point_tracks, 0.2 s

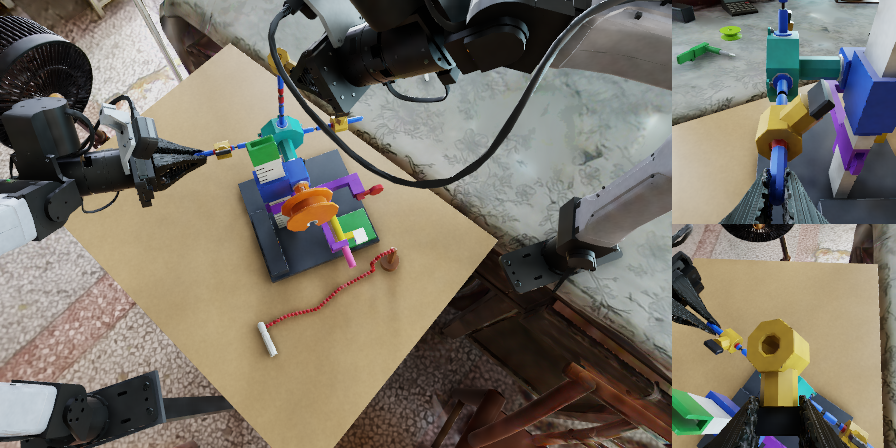R -38 -177 493, -67 -8 74, 54 -73 42, 21. L -204 -98 618, 91 -21 36, 34 87 -35, 8. Camera 709, -2 -37 -93
0: (380.4, 51.7, 0.405)
1: (294.0, 84.3, 0.485)
2: (313.9, 64.3, 0.502)
10: (108.0, 171.3, 0.574)
11: (199.9, 165.8, 0.613)
12: (195.7, 150.4, 0.623)

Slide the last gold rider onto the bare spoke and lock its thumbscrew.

0: (374.0, 56.0, 0.411)
1: (294.3, 84.9, 0.495)
2: (308.4, 70.8, 0.507)
10: (107.9, 171.2, 0.574)
11: (199.7, 165.0, 0.613)
12: (195.9, 151.2, 0.622)
